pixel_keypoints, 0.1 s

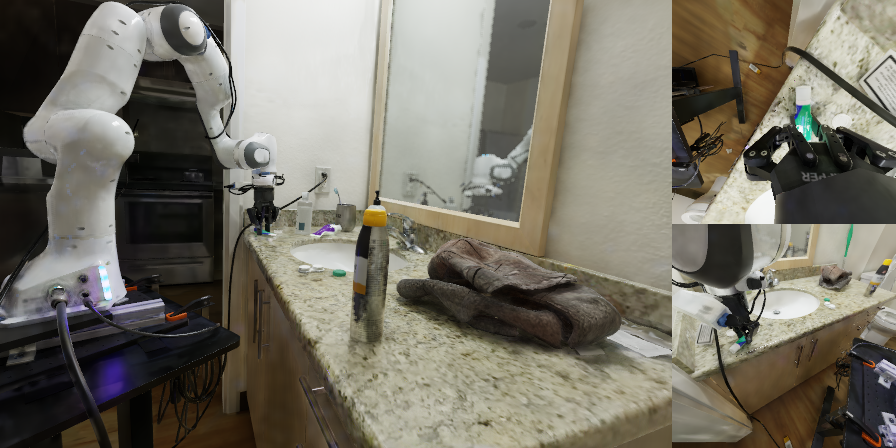R -265 27 1212, -5 99 16, 60 -10 79, 34. Camera 242, 5 -99 -15

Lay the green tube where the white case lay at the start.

R429462498425511507431511488
